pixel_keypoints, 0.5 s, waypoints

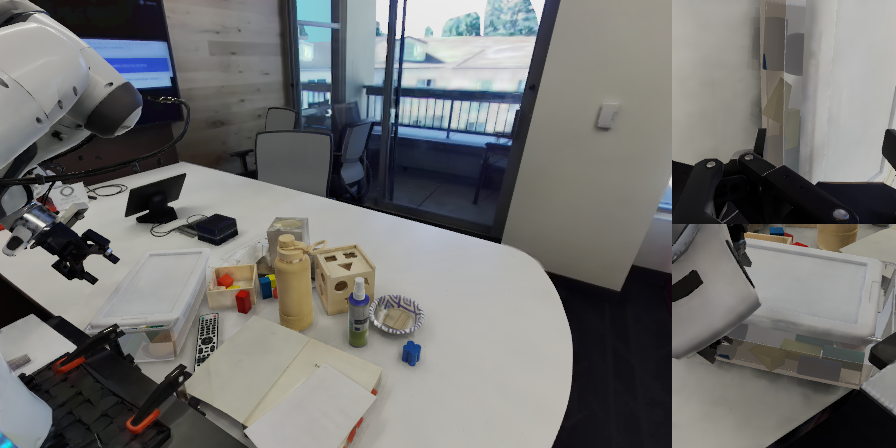R -601 128 896, 64 66 38, 76 -61 -22, 88. Camera 653, -1 -90 -44

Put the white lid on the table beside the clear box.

R230529504261590503286554504
